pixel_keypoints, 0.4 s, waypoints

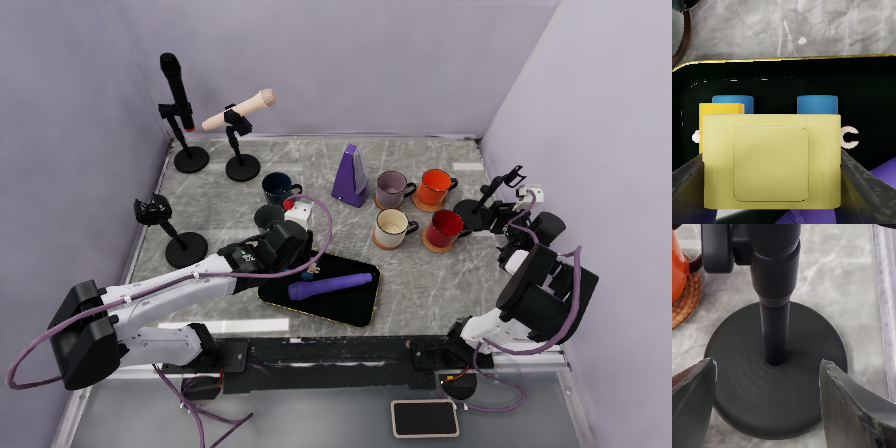R 443 -41 896, -7 -72 69, 100 -4 6, 52. L -101 65 811, 21 -26 94, 96 26 -14, 52. Camera 858, 2 -51 -86

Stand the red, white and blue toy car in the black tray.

R675526501644479501666478501 L443565500470541503449533498
